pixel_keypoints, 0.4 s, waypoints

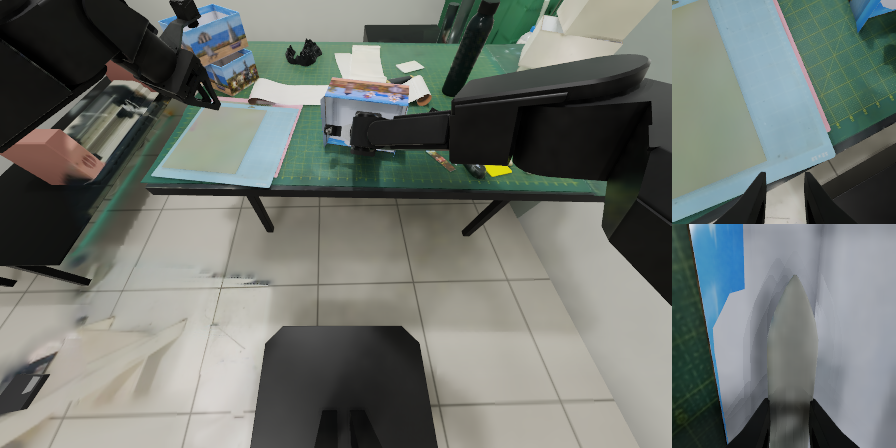R 89 -258 625, 16 -35 92, 12 -92 -37, 21. L -243 -235 410, 24 6 97, 88 41 -24, 22. Base. Camera 438, 0 -51 -86

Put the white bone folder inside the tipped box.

R529362512530374507531355512 L305238501383323501367314501 B500500500
